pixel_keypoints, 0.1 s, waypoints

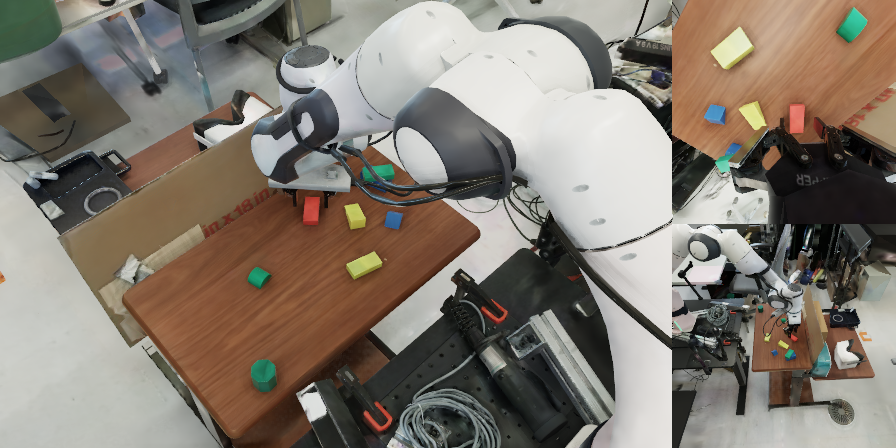R -48 -44 1201, -2 61 80, -100 -5 2, 55. Camera 972, 0 -61 -79

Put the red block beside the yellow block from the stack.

R474399504497465503455463504
